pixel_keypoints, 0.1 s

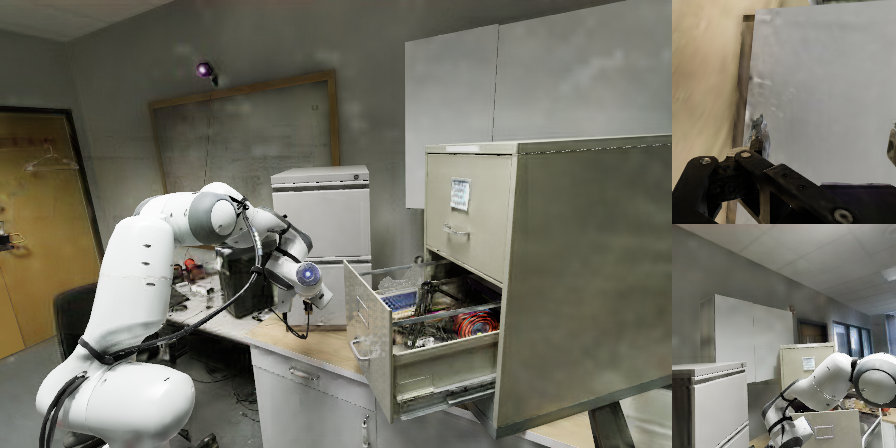R -109 275 1242, -8 39 92, -11 -92 38, 88. Camera 784, -5 -97 -23

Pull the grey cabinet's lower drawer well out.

R474595503477620511475578502
